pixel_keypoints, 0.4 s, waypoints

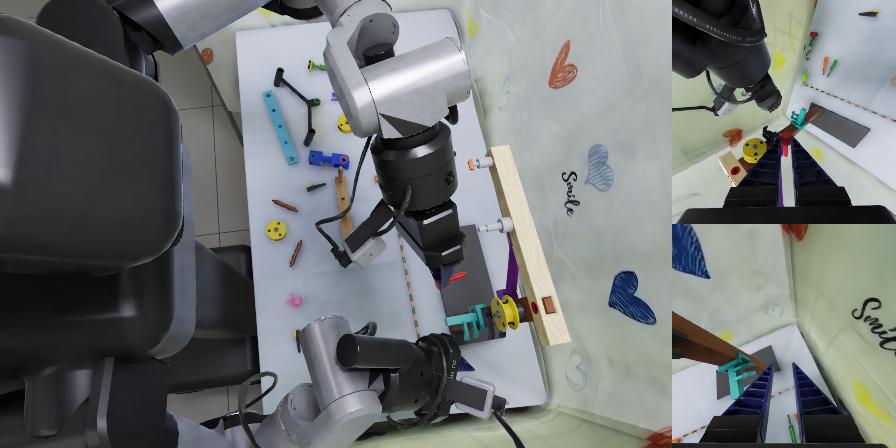R 210 246 676, 78 24 59, -21 97 -11, 28. L 143 78 592, 24 78 58, -31 -51 81, 15. Camera 970, 0 -27 -96

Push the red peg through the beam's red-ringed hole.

R582728500634706500629755499 L654491394649608378656623393
